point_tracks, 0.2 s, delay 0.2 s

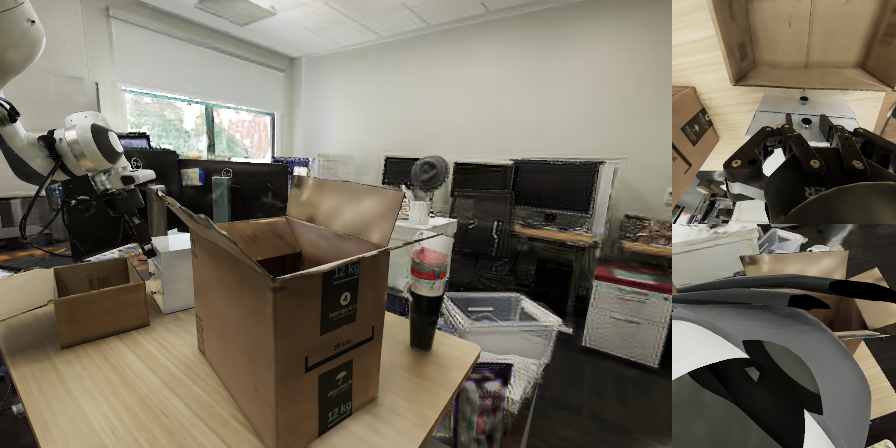R -480 73 835, 25 92 30, -63 -8 78, 43. Camera 406, 4 -98 -21
0: (128.1, 208.8, 0.799)
1: (151.1, 254.4, 0.811)
2: (146.7, 250.8, 0.859)

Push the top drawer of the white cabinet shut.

0: (129.6, 208.6, 0.802)
1: (152.5, 254.0, 0.813)
2: (148.1, 250.4, 0.861)
